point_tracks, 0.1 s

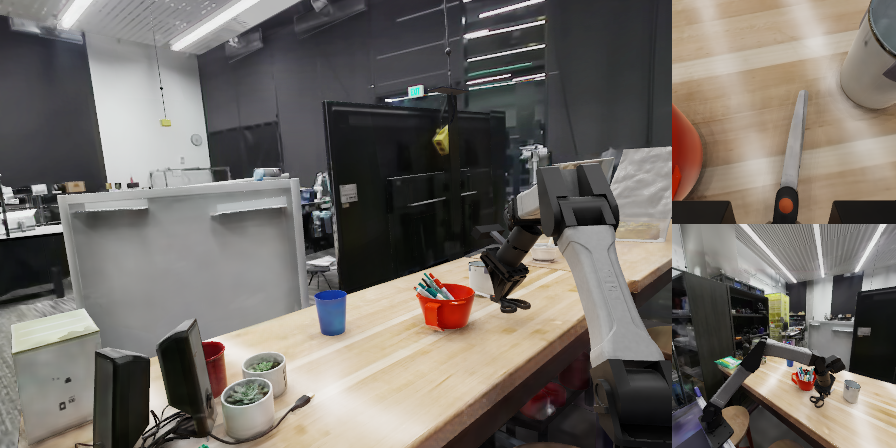R 425 186 947, -25 78 58, 88 -7 47, 16. Camera 381, -7 -99 -12
0: (527.2, 263.0, 0.878)
1: (496.8, 297.4, 0.939)
2: (506.1, 295.2, 0.956)

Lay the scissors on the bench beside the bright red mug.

0: (527.5, 269.7, 0.885)
1: (499.4, 302.7, 0.951)
2: (504.6, 301.4, 0.960)
